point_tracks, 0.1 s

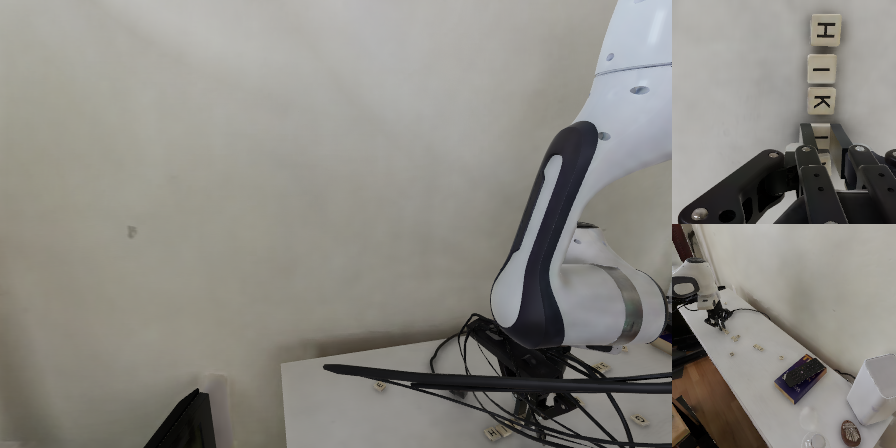R 328 329 562, 0 96 30, -37 -27 89, 17. Camera 494, 0 -96 -29
0: (538.5, 356.5, 0.526)
1: (535.8, 423.3, 0.545)
2: (516.5, 406.1, 0.578)

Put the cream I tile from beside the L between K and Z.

0: (537.9, 355.6, 0.526)
1: (541.7, 427.8, 0.535)
2: (512.1, 401.8, 0.586)
